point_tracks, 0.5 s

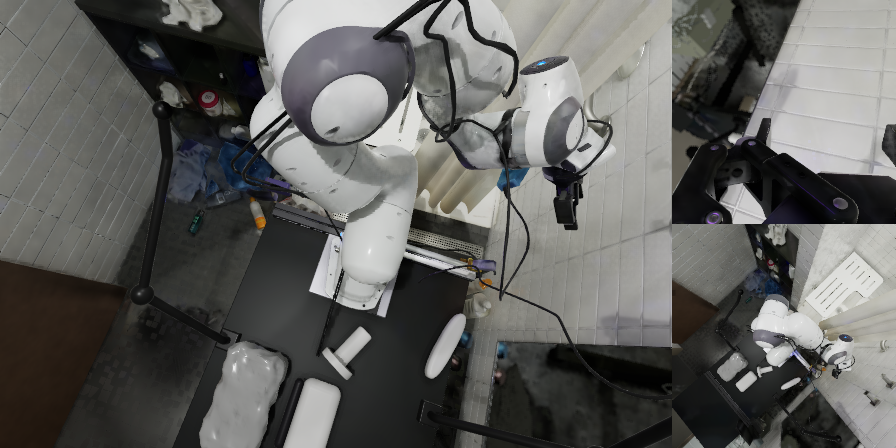R 501 -22 732, 50 68 53, 48 -73 49, 84. Camera 1390, 0 -30 -95
0: (565.6, 169.7, 0.668)
1: (570.9, 231.7, 0.706)
2: (577.8, 196.4, 0.757)

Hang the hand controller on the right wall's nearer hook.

0: (550.4, 235.9, 0.741)
1: (515.7, 285.1, 0.783)
2: (536.7, 267.6, 0.840)
